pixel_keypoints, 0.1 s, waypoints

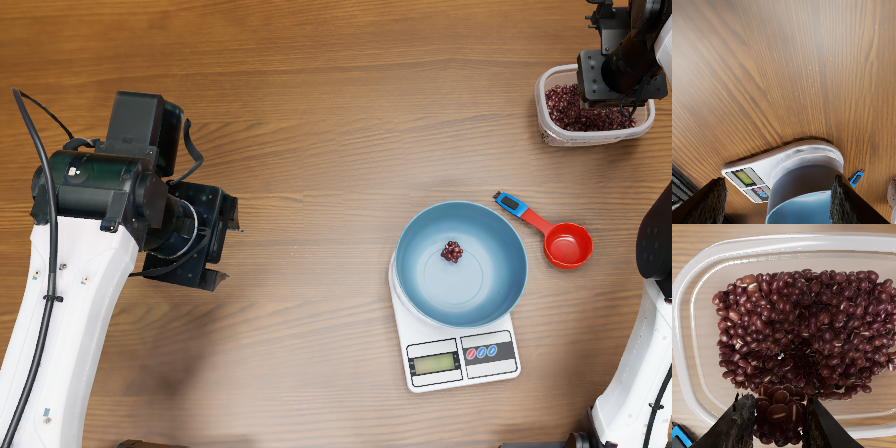R 352 -170 903, 0 19 98, 100 -5 1, 20. L -126 29 735, 30 22 93, 21 -96 17, 48. Camera 912, -1 -33 -95

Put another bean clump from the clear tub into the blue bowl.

R796252495747309496767308496 L331502499395491500380585499
